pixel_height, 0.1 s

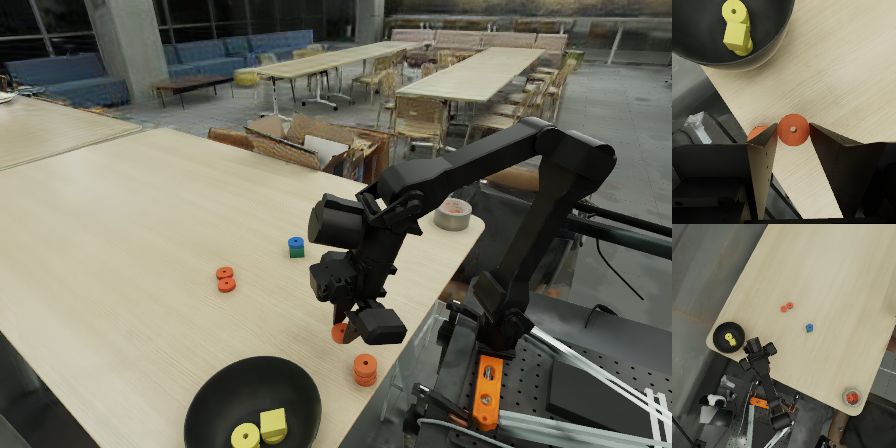R 13 445 409, -31 94 -12, -37 0 93, 31. Camera 515, 0 52 85, 100 0 0

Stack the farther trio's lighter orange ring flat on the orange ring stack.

R365348062500501499469
